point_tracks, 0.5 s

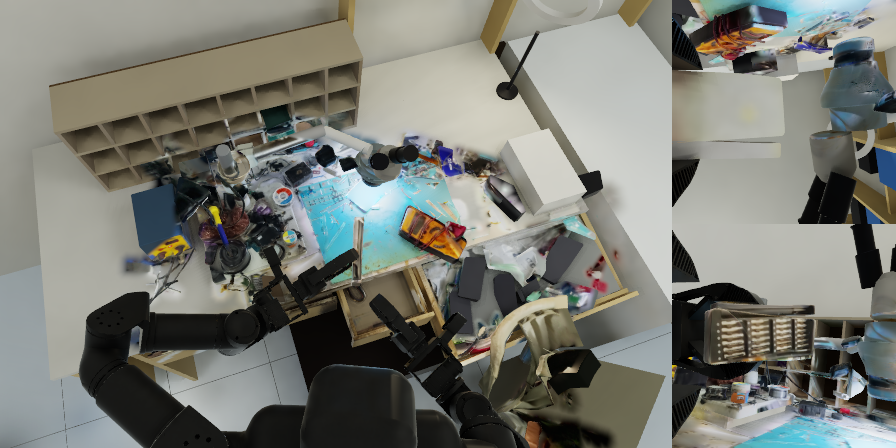R 85 171 1095, -66 -73 17, -1 24 97, 80. L 45 75 1118, 84 -51 18, 6 -24 -97, 70. Camera 1222, 2 -41 -91
0: (408.1, 337.5, 1.074)
1: (374.4, 295.6, 1.047)
2: (370.7, 299.5, 1.144)
10: (312.1, 282.6, 1.096)
11: (357.2, 252.0, 1.074)
12: (353.2, 258.9, 1.162)

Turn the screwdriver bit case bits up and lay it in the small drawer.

0: (397.1, 323.2, 1.083)
1: (364.6, 280.7, 1.054)
2: (360.7, 285.8, 1.151)
10: (312.1, 282.7, 1.096)
11: (356.2, 253.7, 1.094)
12: (354.1, 257.4, 1.142)
